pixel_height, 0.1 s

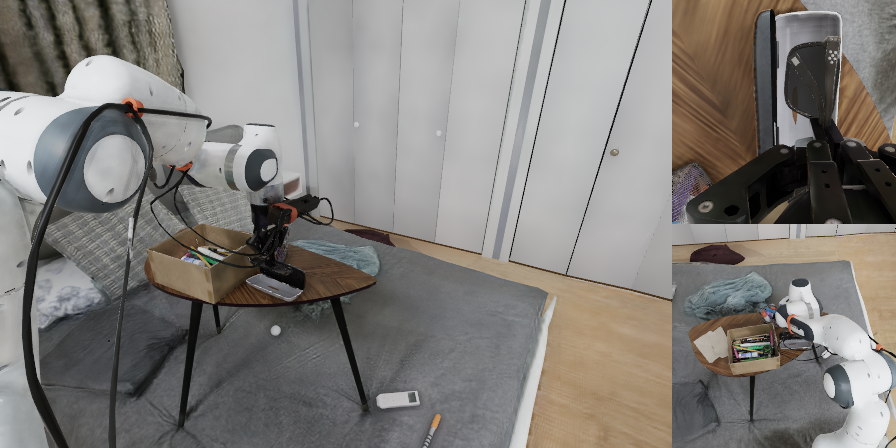R -175 473 828, -2 100 0, -56 -1 -83, 6. Camera 567, 0 41 91, 100 1 0

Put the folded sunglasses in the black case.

R271277051500499498494
